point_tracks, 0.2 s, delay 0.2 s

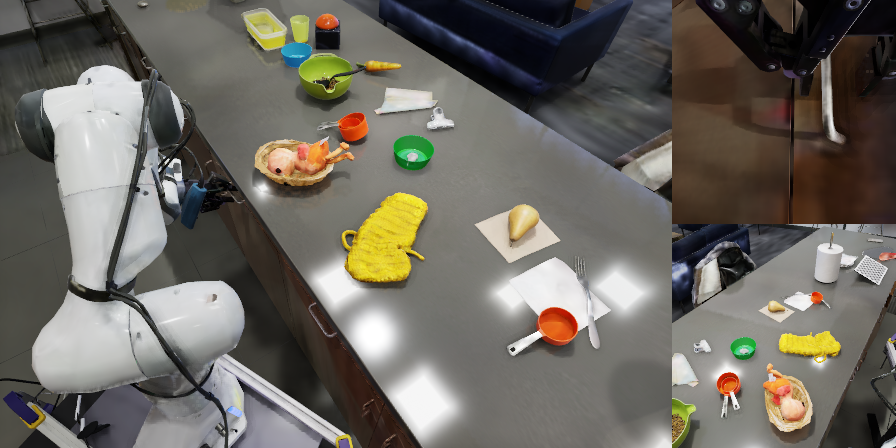R -325 -94 1203, 70 -1 71, 45 -76 -46, 40. Camera 781, 0 -63 -78
0: (195.6, 192.2, 1.118)
1: (229.4, 201.7, 1.217)
2: (235.7, 186.3, 1.189)

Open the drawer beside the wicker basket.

0: (195.5, 192.2, 1.120)
1: (228.3, 202.3, 1.221)
2: (235.1, 187.1, 1.194)
